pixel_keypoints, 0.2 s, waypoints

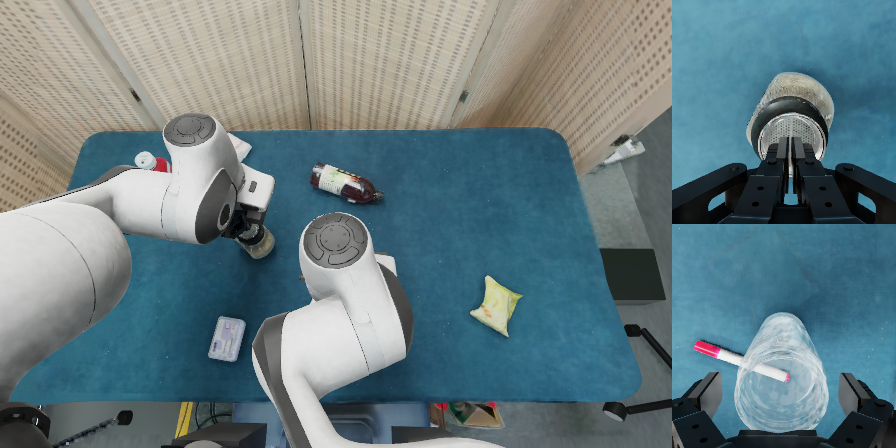R 1 145 688, 1 39 92, -2 92 -39, 80. L -199 -2 796, 0 39 92, -20 90 -38, 3. Camera 870, 0 -39 -92

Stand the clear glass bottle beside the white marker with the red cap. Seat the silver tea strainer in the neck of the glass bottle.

R506577441505561454504648448 L394458484407501487410491484
